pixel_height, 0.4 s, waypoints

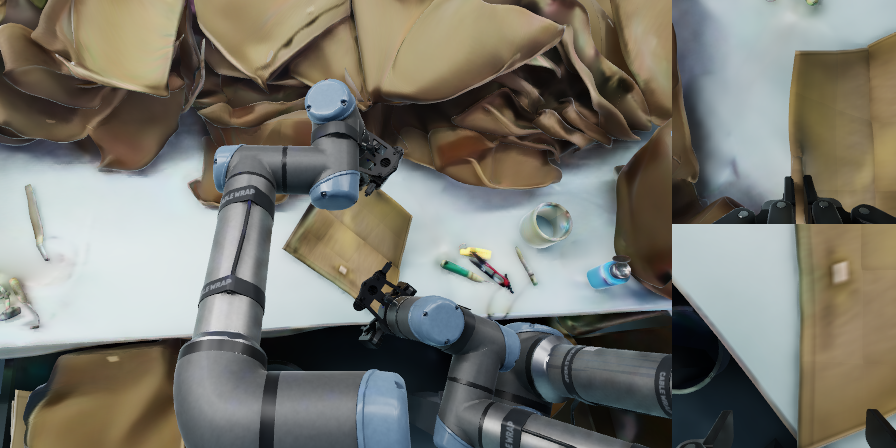R 121 1039 120, -20 97 15, 60 0 80, 88. L 100 938 389, 29 96 -3, -57 15 -81, 9. Camera 1096, 3 95 30, 100 -3 0

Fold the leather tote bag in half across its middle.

R372311025500501501439 L369181158500500500491
